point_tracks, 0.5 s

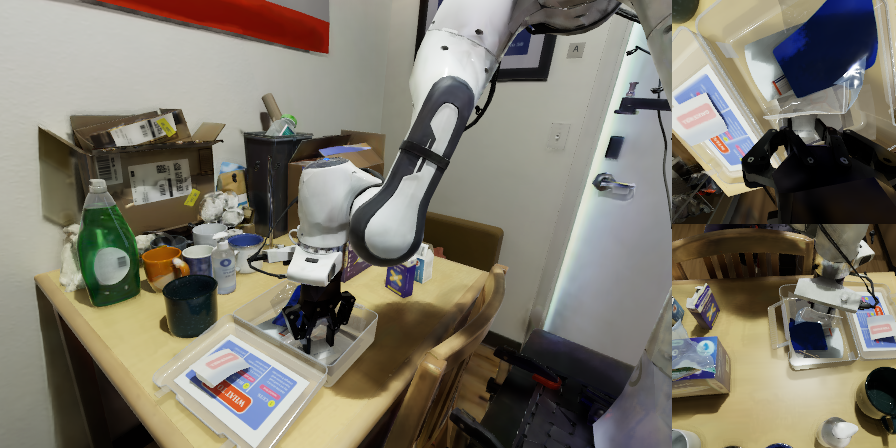R -33 227 638, -5 94 33, 87 -12 48, 47. Camera 451, 5 -94 -32
0: (320.9, 288.2, 0.598)
1: (302.5, 348.9, 0.622)
2: (333.9, 338.5, 0.654)

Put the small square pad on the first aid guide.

0: (308.1, 260.6, 0.553)
1: (294.5, 326.7, 0.580)
2: (321.8, 315.6, 0.611)
